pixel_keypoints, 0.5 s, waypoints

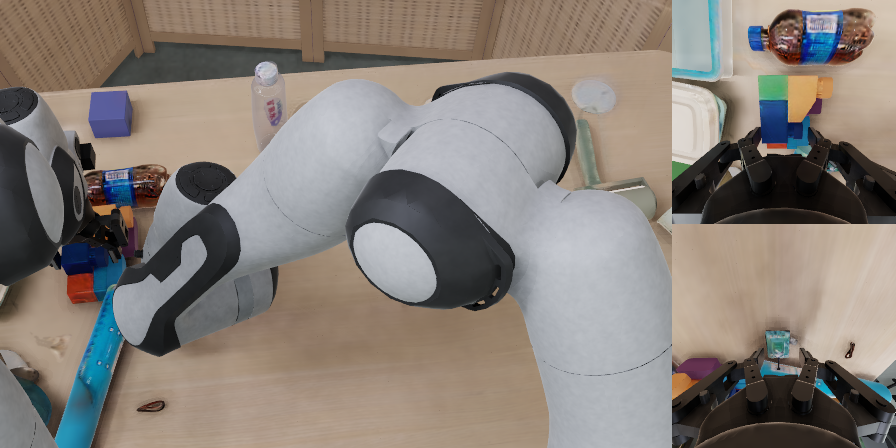R -253 132 1163, -34 54 77, 12 84 -54, 55. L -353 47 1180, 1 53 84, 99 -11 6, 72. Camera 1078, 0 -54 -84

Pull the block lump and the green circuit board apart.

R335576508319603508320678506 L227483506284545506217558505
